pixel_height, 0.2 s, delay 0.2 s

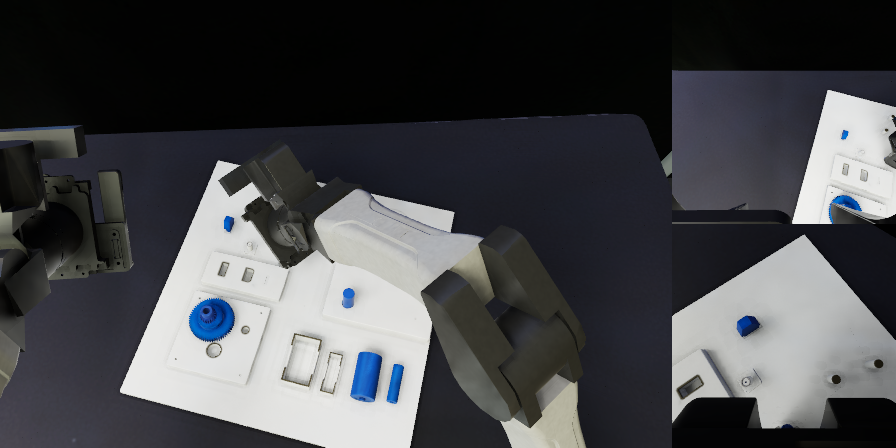R -66 799 405, -34 85 41, 76 0 65, 11. L -270 601 312, -8 70 71, 100 2 8, 73. Camera 820, 0 87 49, 100 0 0

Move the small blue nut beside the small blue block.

R282238066502499502489 L089247219500500500500
